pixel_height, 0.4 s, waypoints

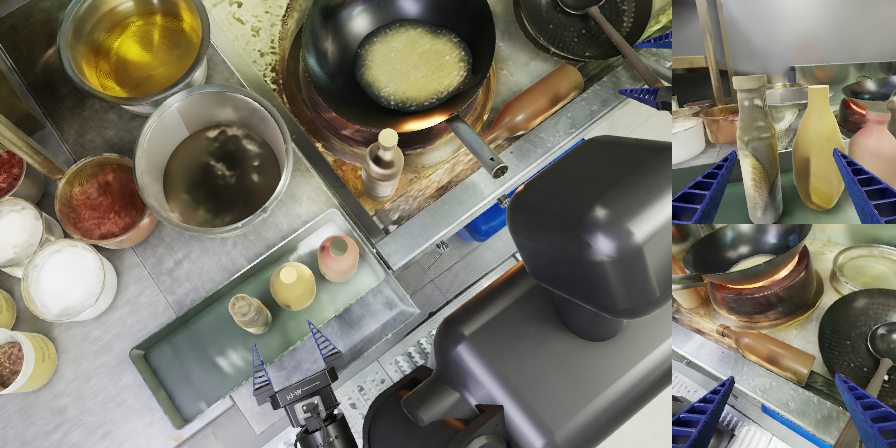R 548 977 565, -75 57 34, 42 1 91, 103. L -91 1023 79, -40 -17 90, 91 3 41, 98. Camera 1165, 0 97 26, 100 0 0

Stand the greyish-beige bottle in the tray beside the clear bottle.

L326279224492517506505
